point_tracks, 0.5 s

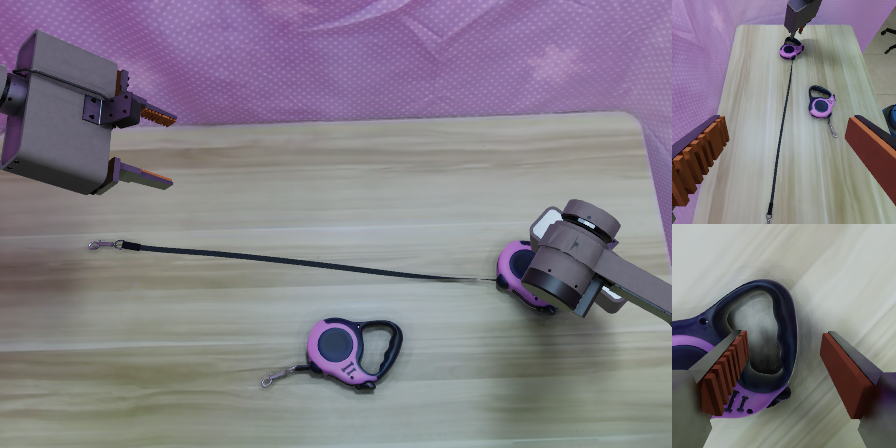R 332 74 1076, 25 27 93, 69 63 -36, 41. L -183 -78 821, 73 26 63, 3 91 -41, 68. Camera 1069, 0 -41 -91
0: (583.0, 258.8, 0.964)
1: (561.3, 264.0, 1.087)
2: (597.4, 293.4, 1.065)
10: (49.8, 109.1, 0.745)
11: (158.1, 186.9, 0.803)
12: (163.0, 113.0, 0.839)

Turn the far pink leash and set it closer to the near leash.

0: (582.5, 265.8, 0.992)
1: (561.4, 271.0, 1.115)
2: (595.7, 298.9, 1.093)
10: (50.0, 109.4, 0.745)
11: (158.3, 187.1, 0.803)
12: (163.1, 113.2, 0.839)
